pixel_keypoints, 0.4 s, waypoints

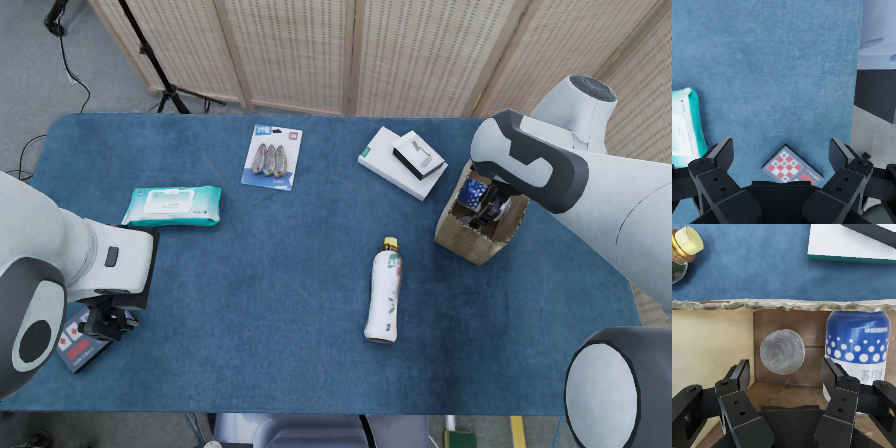R 304 -28 834, -18 50 85, 47 -72 52, 64. L -290 97 577, -2 35 94, -3 93 -35, 85. Camera 860, 2 -37 -93

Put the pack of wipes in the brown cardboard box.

R712402345665488362678441369 L274532615308608606317513590
